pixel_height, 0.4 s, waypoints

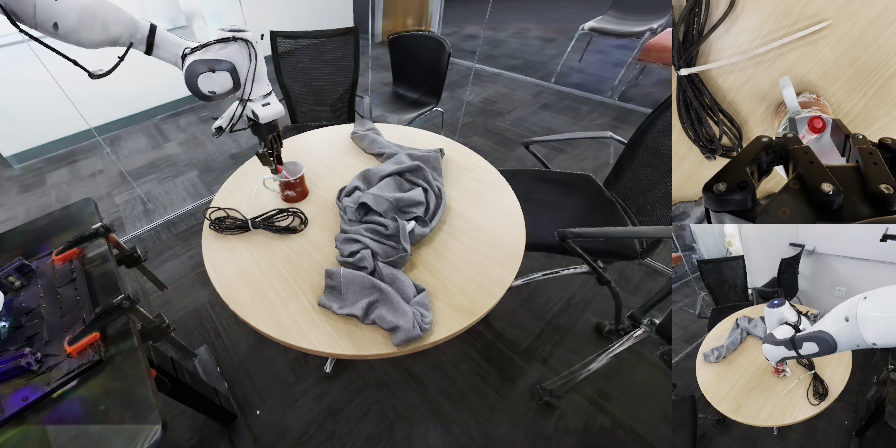R -217 488 707, 1 100 -1, 18 1 98, 40. Camera 595, -6 73 68, 100 9 0

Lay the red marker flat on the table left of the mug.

R276166108500500501499
